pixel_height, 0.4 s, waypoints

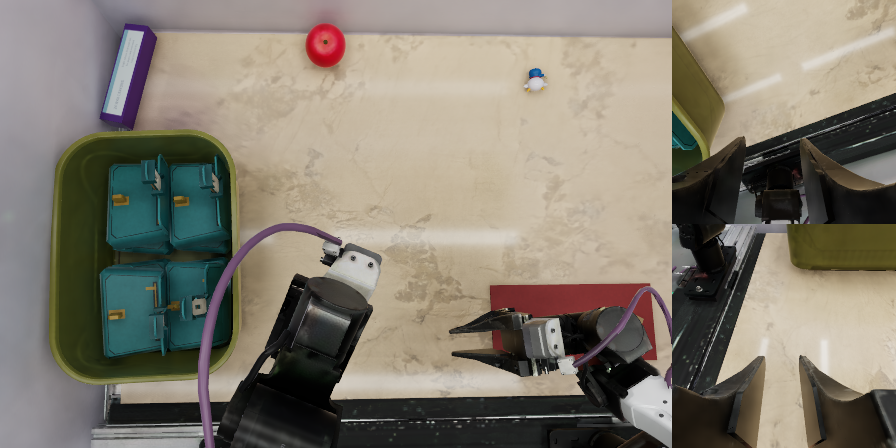R 215 710 -96, -99 8 -12, -11 2 99, 30. L -5 610 -68, 13 93 33, 93 0 -37, 40. Camera 870, 4 99 12, 100 -4 0

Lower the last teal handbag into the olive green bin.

done
